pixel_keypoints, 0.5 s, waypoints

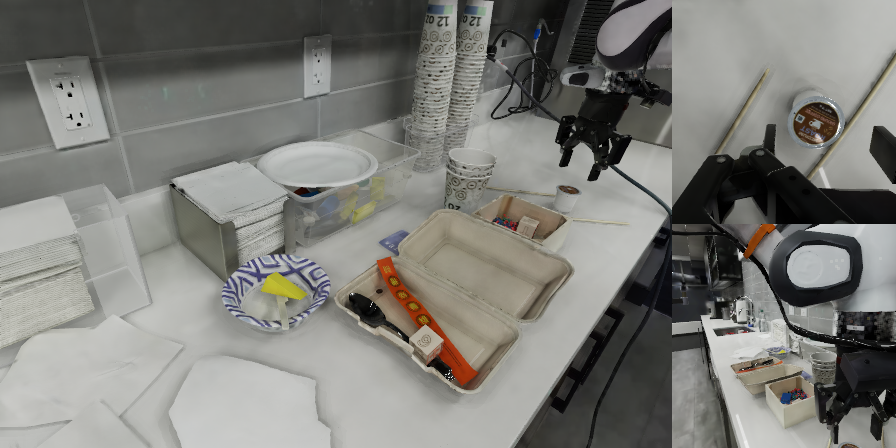R 509 -111 839, -3 85 53, 34 51 -79, 70. Camera 422, 4 -85 -53

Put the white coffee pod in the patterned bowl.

R752370527714436527750465523
